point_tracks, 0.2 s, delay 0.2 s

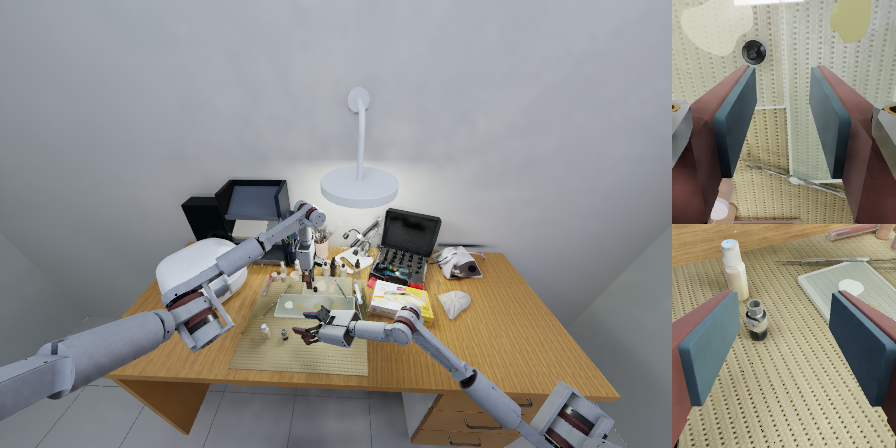R -102 296 686, -76 19 62, 46 -51 72, 47. L -93 213 837, 1 82 58, -11 57 -81, 28. Base. Camera 734, -1 -82 -57
0: (331.9, 326.2, 0.612)
1: (295.4, 332.3, 0.662)
2: (308.1, 313.8, 0.711)
10: (307.9, 258.1, 0.768)
11: (309.3, 287.3, 0.817)
12: (311.9, 277.1, 0.856)
base: (0.000, 0.000, 0.000)

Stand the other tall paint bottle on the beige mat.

0: (336.1, 321.3, 0.609)
1: (298.3, 329.0, 0.656)
2: (312.2, 308.6, 0.710)
10: (306.7, 258.6, 0.760)
11: (307.9, 288.2, 0.808)
12: (311.0, 277.8, 0.848)
